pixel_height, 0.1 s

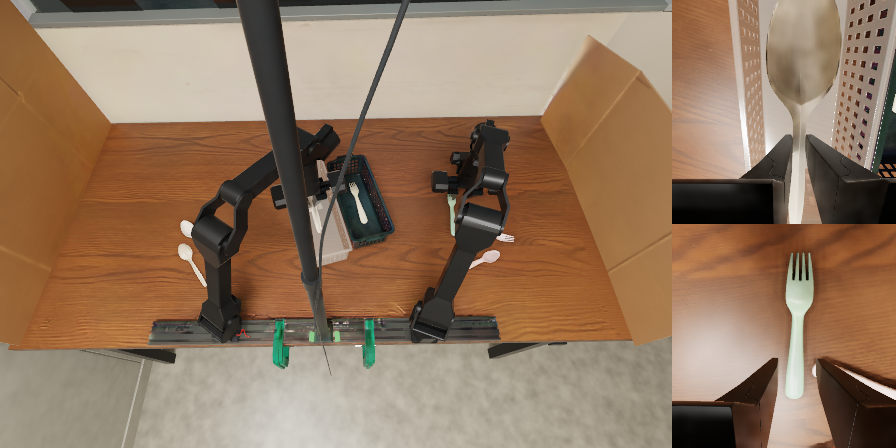R 351 830 538, 1 100 0, 100 -1 -7, 24. L -76 769 478, 1 100 1, 96 -1 27, 7. Camera 915, -1 88 48, 100 1 0

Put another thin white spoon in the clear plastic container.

R459197085500500500501 L315206149500500499493
